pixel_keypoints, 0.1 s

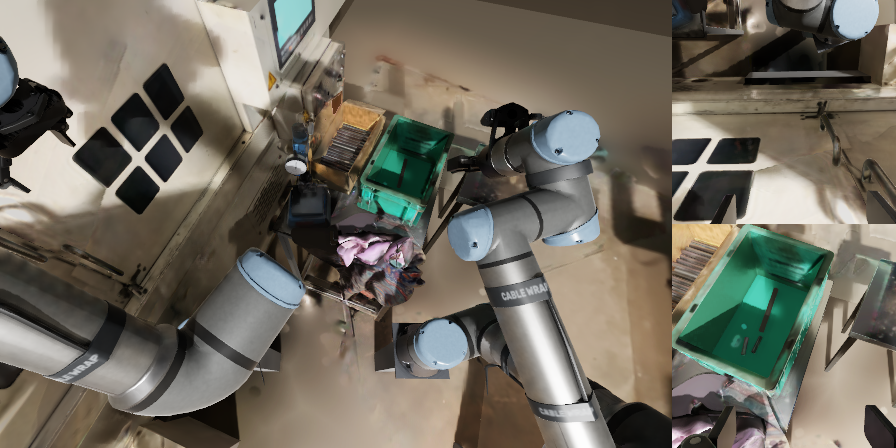R 329 -133 730, 1 -3 100, 100 3 -1, 87. L -432 -86 449, -21 38 90, -35 83 -43, 87. Camera 1017, 0 -46 -89

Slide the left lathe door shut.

R660406500611418500657420500 L158327515194456509249373513
